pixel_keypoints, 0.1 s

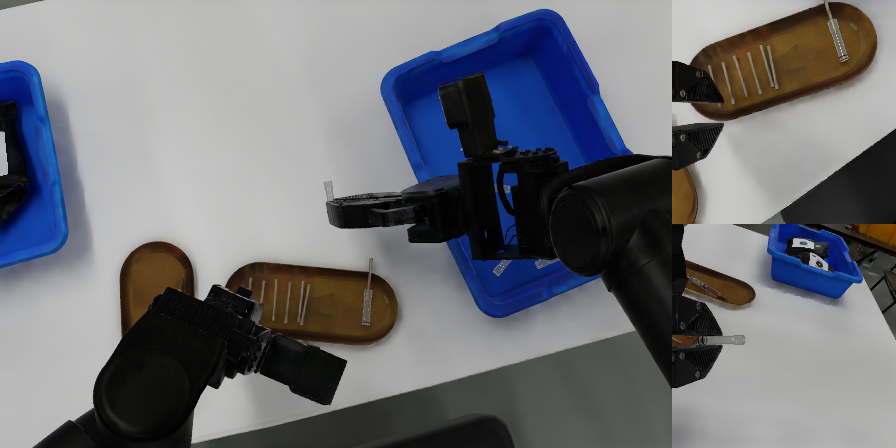R 5 -14 933, -76 2 65, 63 -26 73, 8. L -107 118 968, 3 9 100, -40 92 -7, 18. Camera 1021, 0 -19 -98

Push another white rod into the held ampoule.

R594476500499484503510477497 L414638501415643502437615500
